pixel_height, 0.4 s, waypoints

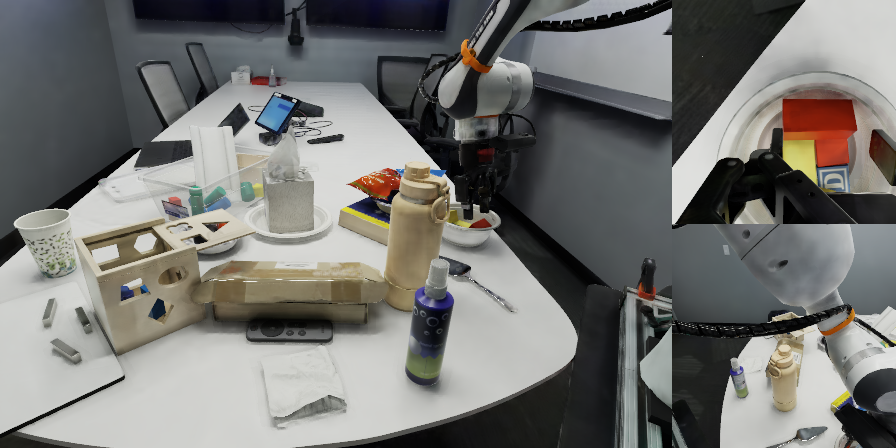R 338 374 840, 12 97 -21, -75 -5 -66, 67. Camera 450, 1 44 90, 100 -3 0

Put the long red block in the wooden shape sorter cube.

R476215073501501500499
